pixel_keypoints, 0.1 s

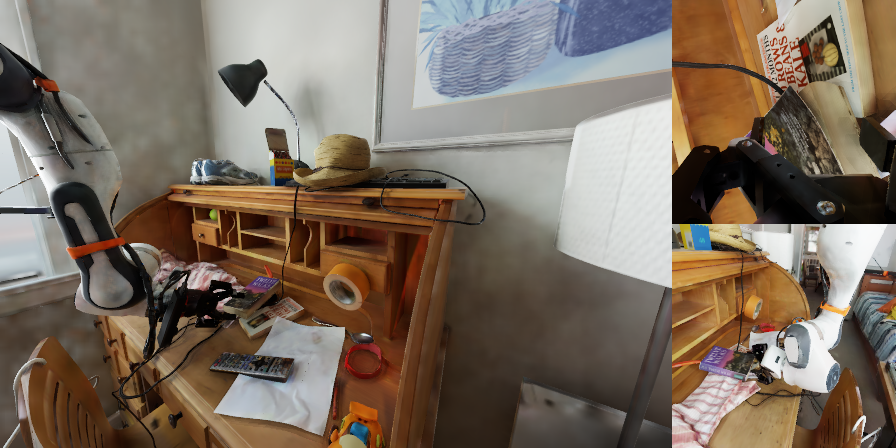R -303 257 667, 81 28 51, -39 92 10, 72. Camera 435, 1 -98 -19

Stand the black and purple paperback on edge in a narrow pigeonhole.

R360617503409603503399642503
